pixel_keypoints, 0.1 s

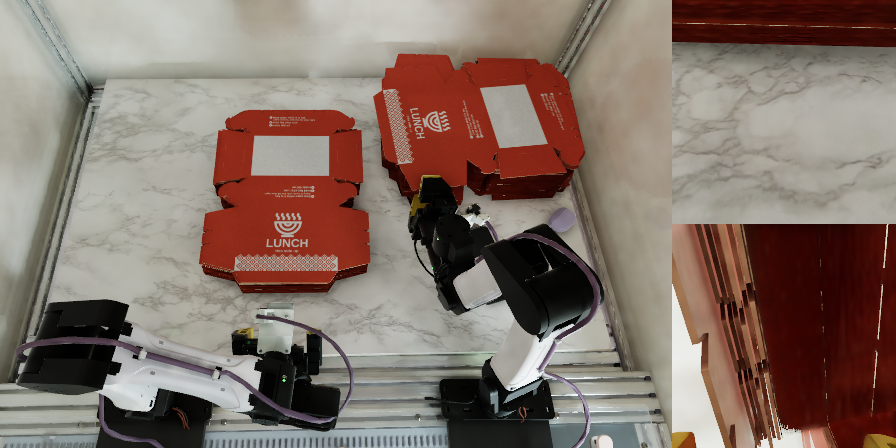R 174 -69 1004, -14 -79 60, -13 62 78, 53. L -98 193 880, -2 -35 94, 100 0 2, 93. Camera 967, 2 -46 -89

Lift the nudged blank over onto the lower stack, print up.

R602524491589433488580465486 L439728500477662500413663501
